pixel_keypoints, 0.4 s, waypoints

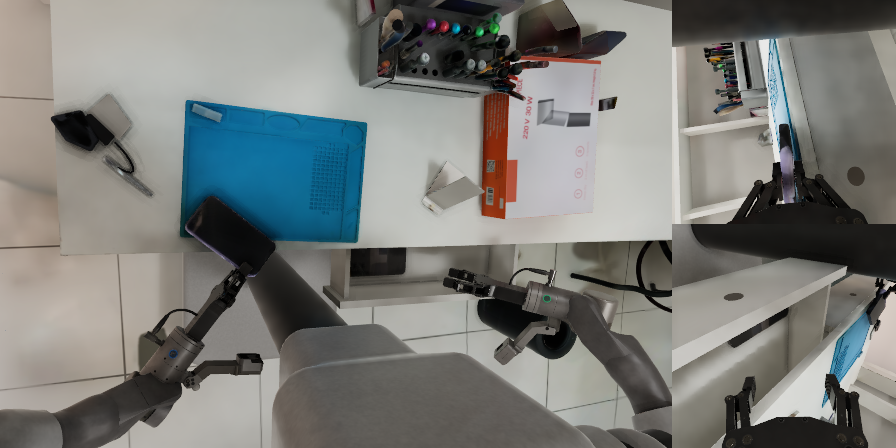R 232 108 862, -91 -22 34, -38 12 -92, 72. L -157 76 740, 57 -78 25, -40 0 91, 12. Camera 892, 31 12 -94

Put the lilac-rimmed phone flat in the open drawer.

R678605500618572503612589497 L363657482408567475410569489
